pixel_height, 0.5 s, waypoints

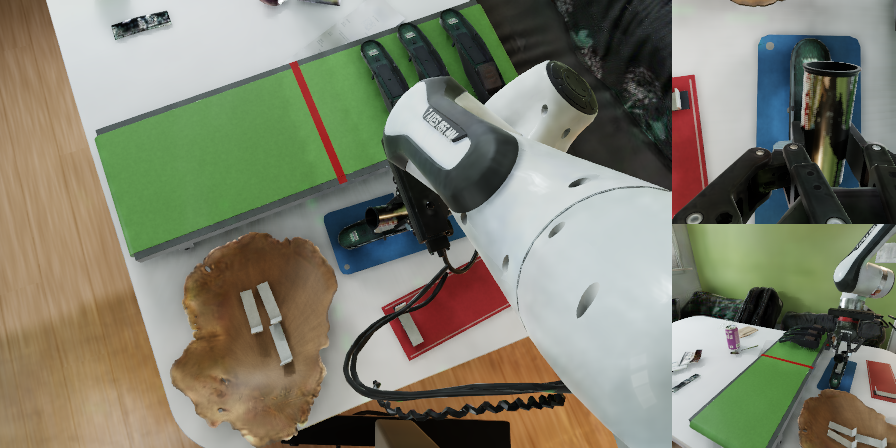R 109 768 207, -39 91 -14, -31 1 95, 33. Camera 854, 1 97 24, 100 -1 0

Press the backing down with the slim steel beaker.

R397217068500500500467
